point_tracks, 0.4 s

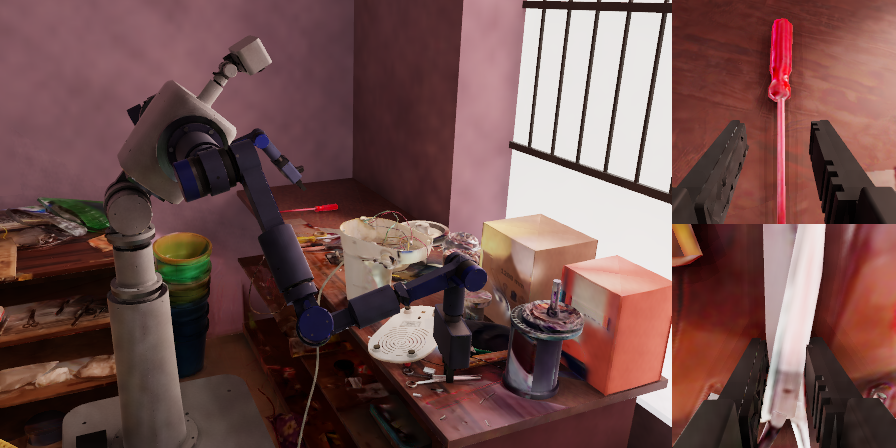R 262 352 1475, 0 94 35, 11 34 -93, 15. L -137 -150 2547, 57 66 48, 37 32 -87, 27. Camera 849, 0 -94 -34
0: (451.8, 329.5, 1.433)
1: (446.5, 370.6, 1.491)
2: (450.7, 379.2, 1.458)
10: (283.8, 165.7, 2.489)
11: (303.8, 188.4, 2.527)
12: (300.1, 185.3, 2.568)

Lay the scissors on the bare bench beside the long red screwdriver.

0: (449.5, 311.4, 1.424)
1: (446.9, 354.9, 1.476)
2: (449.6, 359.6, 1.458)
10: (283.9, 163.2, 2.465)
11: (304.5, 187.3, 2.491)
12: (300.0, 182.5, 2.550)
